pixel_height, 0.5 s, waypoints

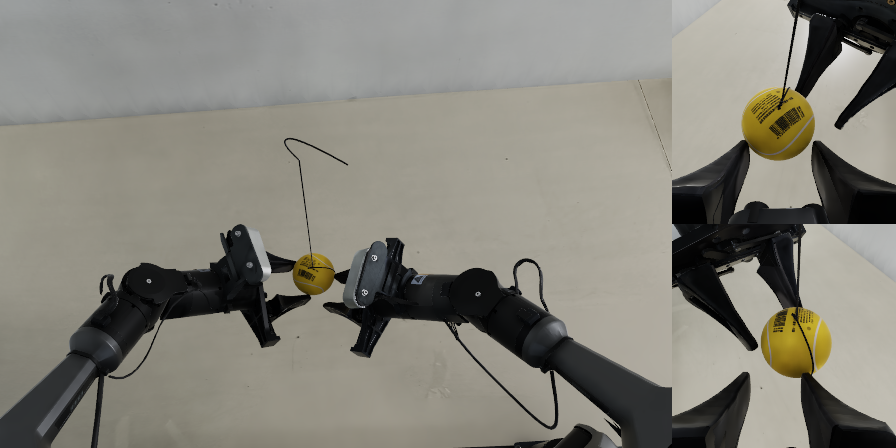R -8 768 254, -76 60 24, 32 2 95, 39. L -74 768 269, 75 60 29, 38 -3 -93, 51. Camera 966, -1 90 43, 100 2 0

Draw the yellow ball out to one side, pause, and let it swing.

R331291199500485500501 L295283198501510501495
